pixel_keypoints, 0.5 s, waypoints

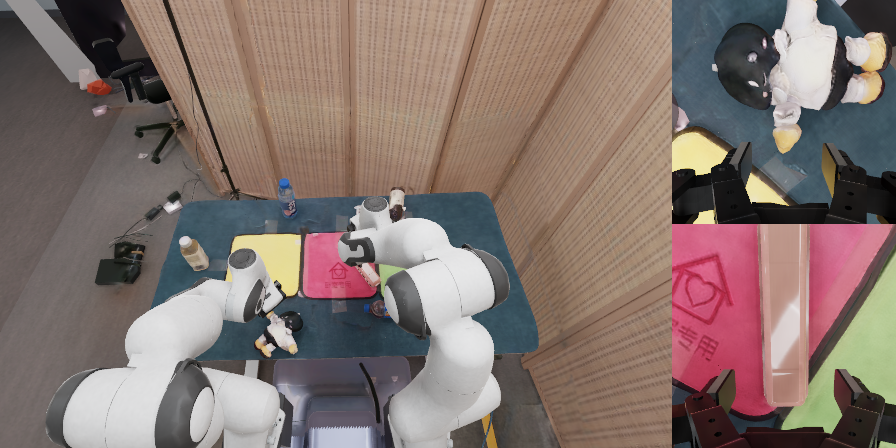R 119 129 1252, 2 57 82, 85 -44 29, 68. L -227 272 1130, 2 57 82, -72 58 -38, 49. Camera 1214, -2 -57 -82

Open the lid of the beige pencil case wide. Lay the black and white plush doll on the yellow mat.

R533539542522572539541555538 L428612551428641549441622545
